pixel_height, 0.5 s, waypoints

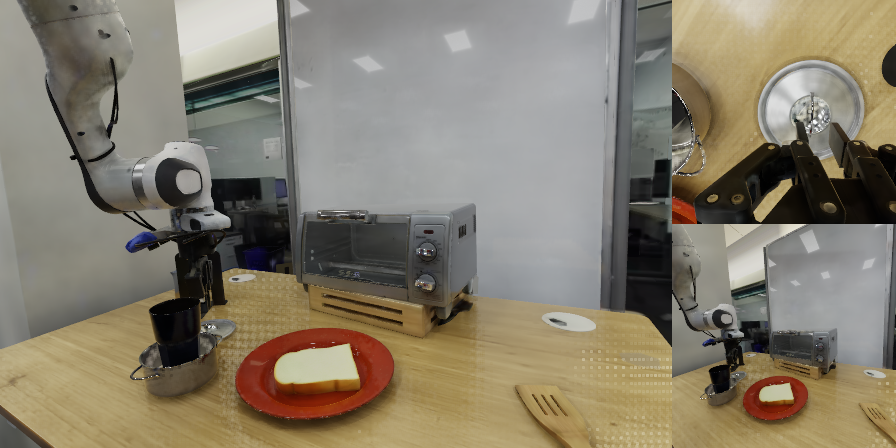R -305 259 699, 0 100 0, -16 0 99, 26. Camera 326, -1 14 99, 100 6 0

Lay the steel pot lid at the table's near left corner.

R206321029500501500501
